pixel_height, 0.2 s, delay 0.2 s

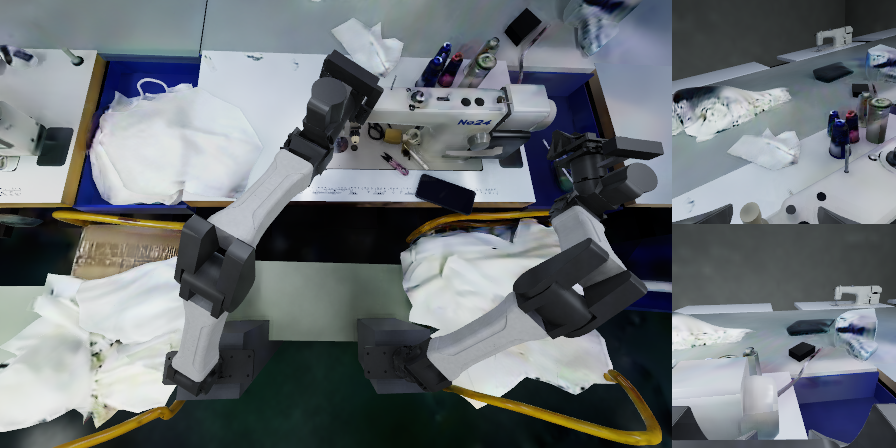R 590 553 374, 10 0 100, 100 1 -10, 43. L 65 516 458, 42 11 90, 88 19 -44, 74. Camera 756, 5 97 25, 100 -5 0

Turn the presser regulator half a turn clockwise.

R564104229514498499457 L366098231496509500499
